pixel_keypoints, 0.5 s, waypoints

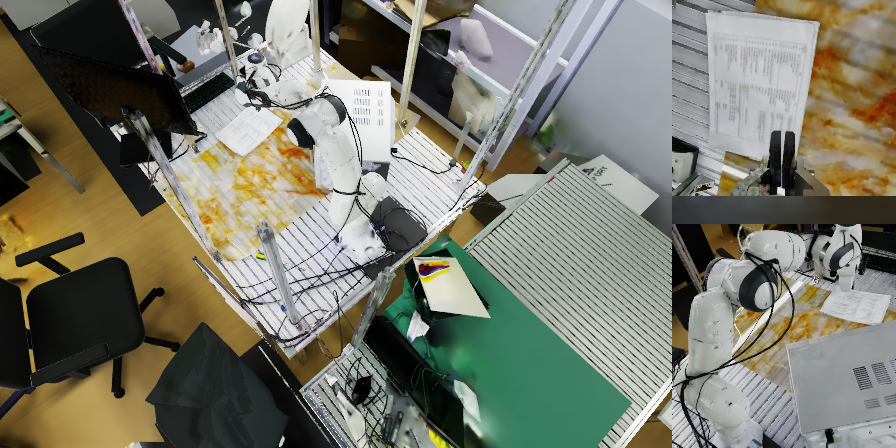R -362 -536 2001, -15 37 92, 85 53 -7, 0. Camera 1745, 0 -46 -89

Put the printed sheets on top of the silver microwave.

R425347573421361571431373568
